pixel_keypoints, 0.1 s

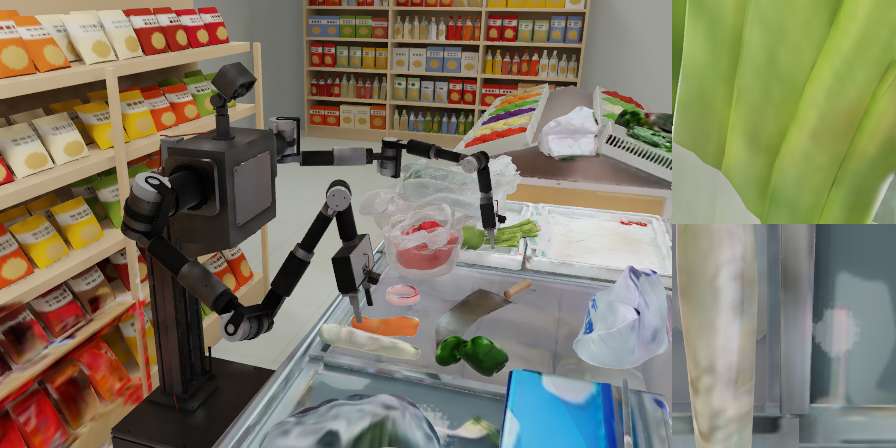R 67 201 1548, 20 94 26, -33 32 -89, 81. L 532 60 2221, 20 93 30, -22 34 -92, 60. Base. Camera 877, 0 -94 -34

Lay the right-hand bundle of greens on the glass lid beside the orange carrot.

R518556500534614498522640502 L651477500655532503655521497 B500500500
